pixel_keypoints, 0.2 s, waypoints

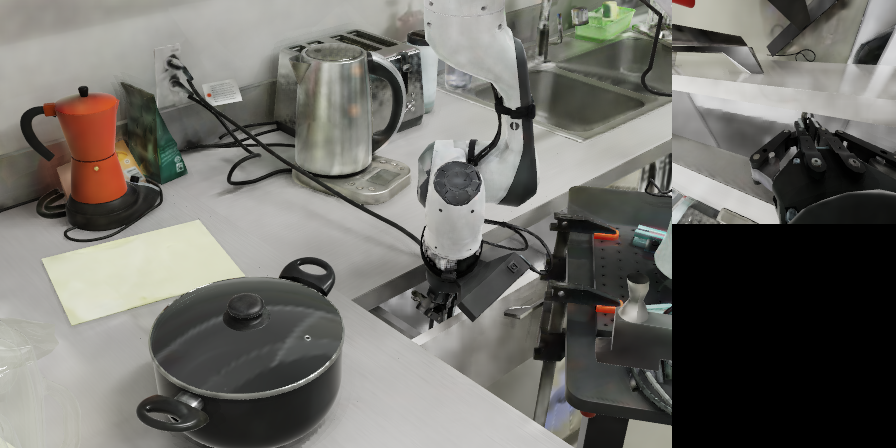R 186 156 1433, 5 64 77, -72 55 -41, 15. Camera 751, 0 -87 -50

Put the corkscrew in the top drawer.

R610591519607655511600663514
